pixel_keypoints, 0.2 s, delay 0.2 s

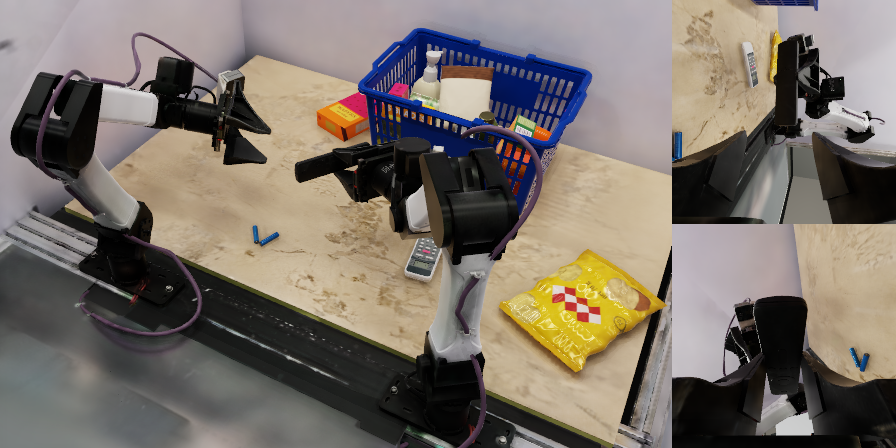R 11 -112 1275, -46 -45 77, 4 85 52, 38. L -134 -147 1286, 98 18 11, 19 -61 -77, 69. Camera 950, 0 -74 -68

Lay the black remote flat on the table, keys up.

R511425511478427532482441511 L288313464360334484348356497
